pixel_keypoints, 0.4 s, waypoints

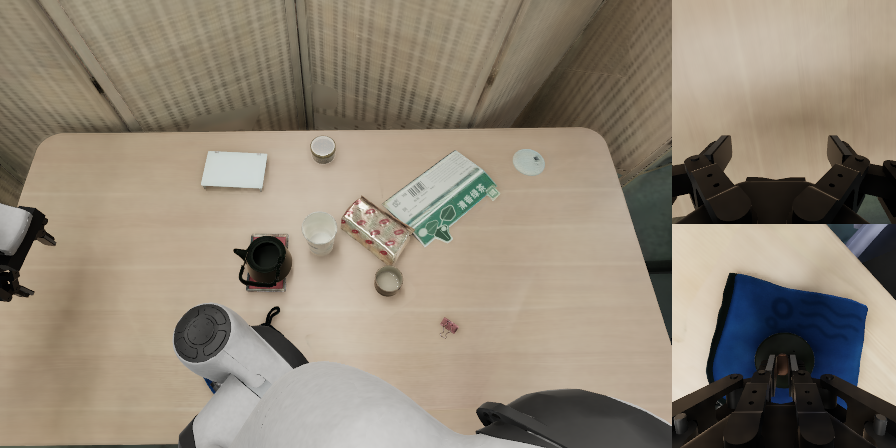R -152 265 796, 1 43 90, -73 62 -29, 11. L -519 75 759, 1 43 90, -13 89 -43, 85. Camera 878, 0 -43 -90

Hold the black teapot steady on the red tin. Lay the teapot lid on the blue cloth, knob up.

R404701500423708499412722501 L156523499192609498218521501
